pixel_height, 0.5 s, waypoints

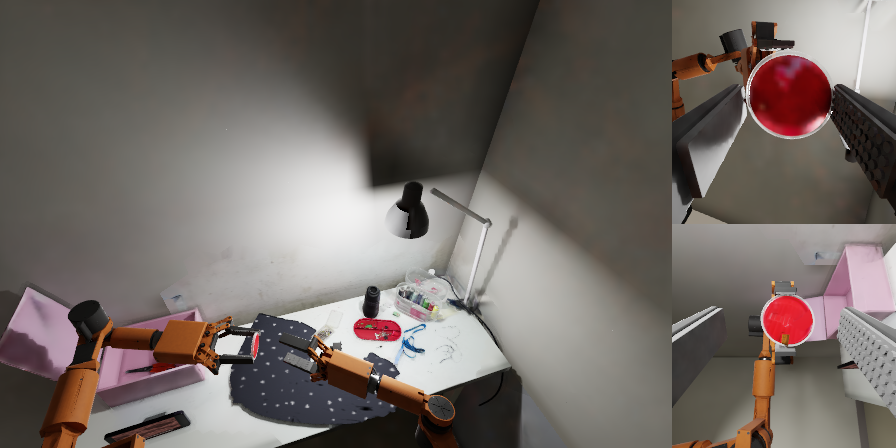R -102 640 353, -93 2 38, 2 100 -1, 71. L -170 644 358, 100 4 -4, 4 1 100, 53. Base. Camera 890, 1 64 77, 100 -1 0

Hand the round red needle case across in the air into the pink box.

R332351197488514444459 L220341205491490562489 B500500500
